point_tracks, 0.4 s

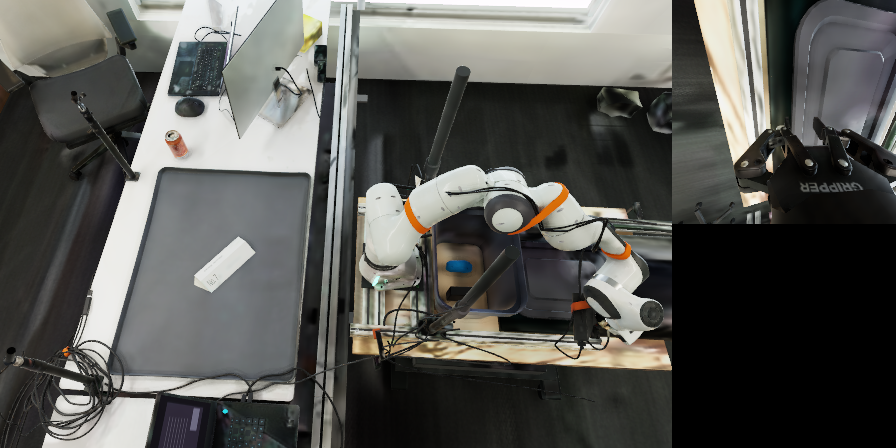R 799 305 1422, -1 23 97, 6 -97 23, 46. Camera 1463, 0 -46 -89
0: (599.6, 315.7, 1.305)
1: (578.4, 326.6, 1.415)
2: (577.1, 306.2, 1.430)

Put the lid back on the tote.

0: (591.9, 314.9, 1.340)
1: (572.6, 324.9, 1.451)
2: (571.6, 305.0, 1.464)
